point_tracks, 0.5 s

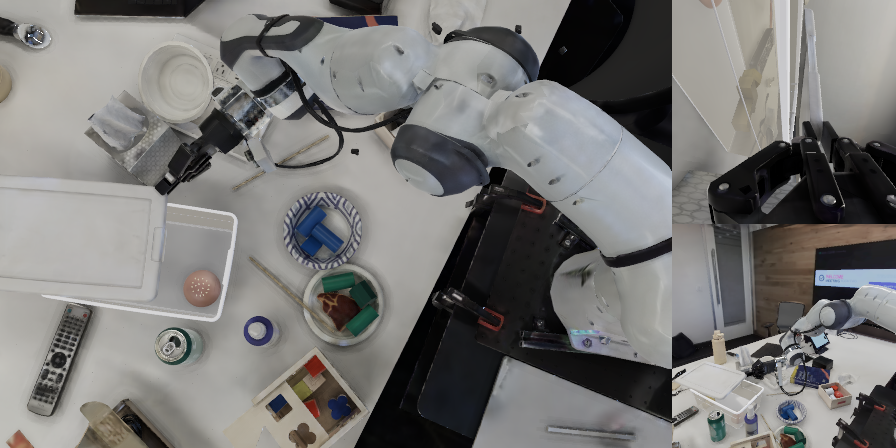R -300 -64 1158, -71 71 -3, -5 -8 -100, 12. Camera 1264, 0 -20 -98
0: (213.7, 139.4, 1.161)
1: (168.0, 188.9, 1.174)
2: (162.4, 186.3, 1.142)

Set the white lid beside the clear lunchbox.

0: (215.1, 140.5, 1.160)
1: (175.1, 191.4, 1.208)
2: (158.8, 186.3, 1.115)
